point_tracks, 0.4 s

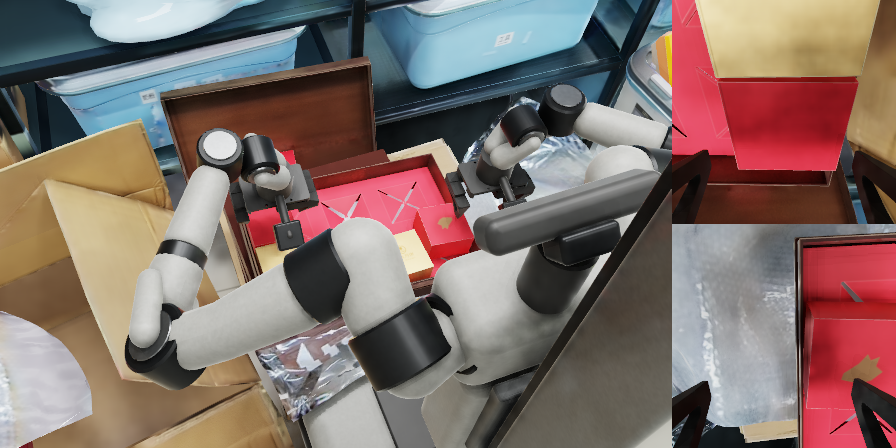R 255 -31 1227, -3 59 81, -96 21 -18, 89. L -108 -21 1198, -11 42 90, -95 22 -22, 89. Camera 1082, 0 -55 -84
0: (497.0, 161.0, 1.130)
1: (510.9, 200.1, 1.237)
2: (453.1, 212.6, 1.217)
10: (274.9, 177.7, 1.090)
11: (241.3, 218.6, 1.187)
12: (303.6, 204.7, 1.210)

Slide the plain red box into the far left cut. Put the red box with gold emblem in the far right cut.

0: (466.4, 167.4, 1.125)
1: (480.2, 206.8, 1.234)
2: (421.7, 217.0, 1.212)
10: (274.9, 177.7, 1.090)
11: (241.3, 218.7, 1.186)
12: (303.7, 204.8, 1.210)
